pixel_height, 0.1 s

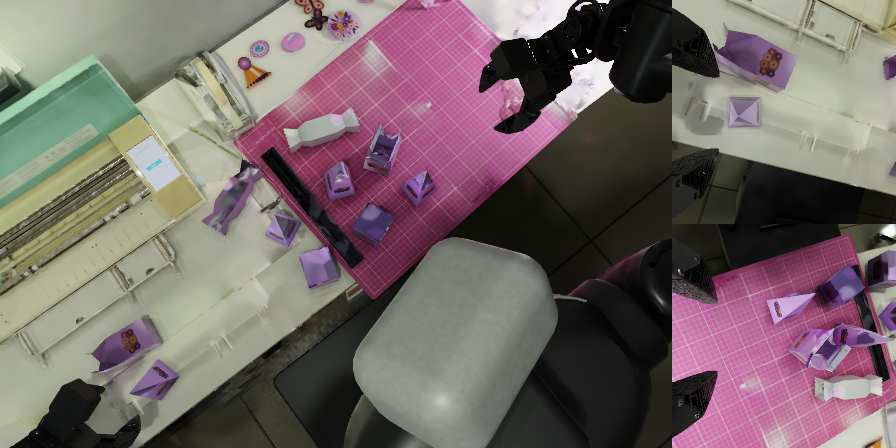R 273 931 393, -34 94 -7, -32 -4 95, 68. L -367 986 -116, 21 94 28, 81 0 -59, 71. Camera 1130, 0 98 19, 100 0 0

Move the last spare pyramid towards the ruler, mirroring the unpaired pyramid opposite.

R489109199500500500499 L128398123500500500499
